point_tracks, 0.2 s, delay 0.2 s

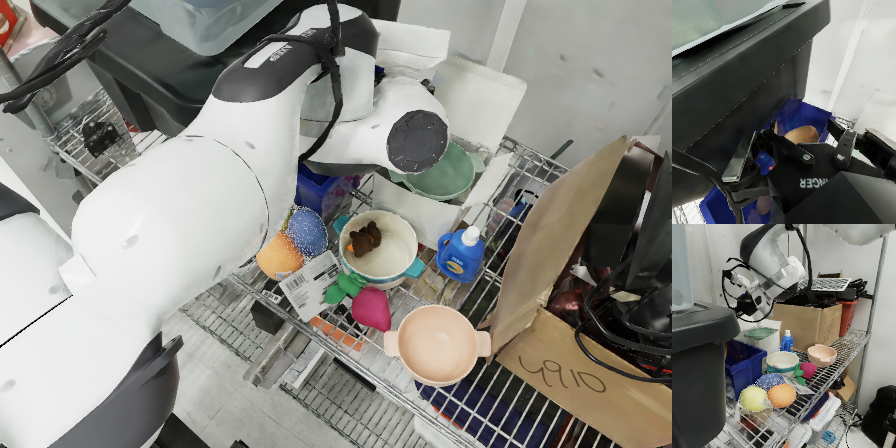R 65 -232 912, -7 -43 90, 99 9 12, 84. Camera 856, 0 -51 -86
0: (387.8, 96.0, 0.804)
1: (344.4, 75.1, 0.906)
2: (408.2, 82.9, 0.918)

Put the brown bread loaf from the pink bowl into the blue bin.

0: (389.3, 94.5, 0.694)
1: (334.7, 107.6, 0.806)
2: (405.0, 93.6, 0.817)
